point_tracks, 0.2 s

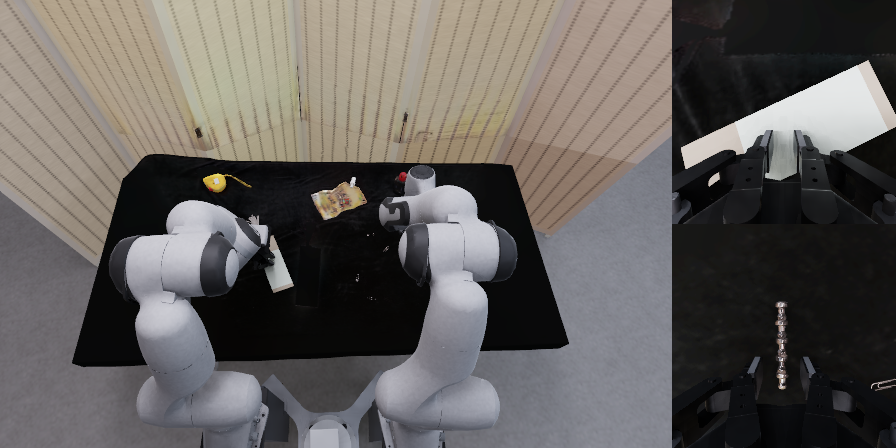R 272 39 1407, 8 57 81, -81 51 -28, 35. L -227 120 1359, 37 44 82, -3 89 -46, 20. Camera 1268, -1 -49 -87
0: (415.6, 214.8, 1.309)
1: (418.5, 230.9, 1.414)
2: (406.8, 239.0, 1.399)
10: (250.6, 245.3, 1.260)
11: (269.1, 264.5, 1.350)
12: (270.3, 253.8, 1.368)

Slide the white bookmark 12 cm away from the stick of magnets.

0: (415.6, 214.9, 1.309)
1: (414.8, 233.5, 1.409)
2: (410.5, 236.4, 1.404)
10: (250.0, 243.9, 1.252)
11: (268.7, 263.4, 1.341)
12: (269.9, 252.6, 1.359)
